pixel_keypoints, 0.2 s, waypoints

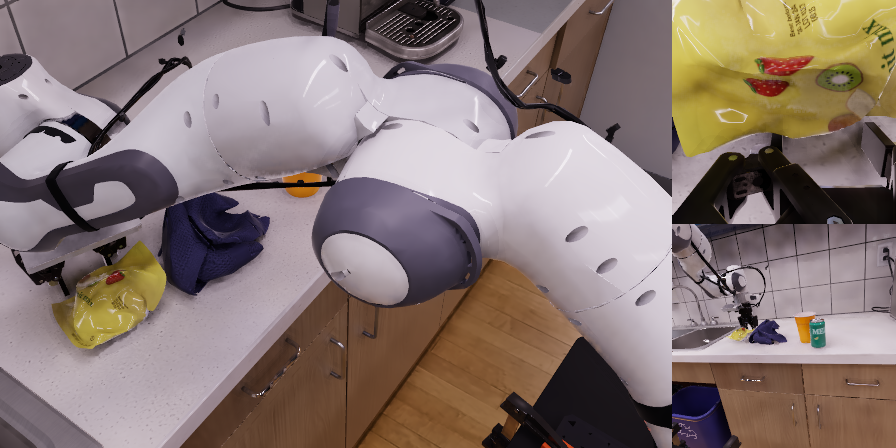R -341 73 987, 1 67 74, -84 40 -35, 61. Camera 949, 0 -71 -71

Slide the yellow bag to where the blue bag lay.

R227513474276583478227631468
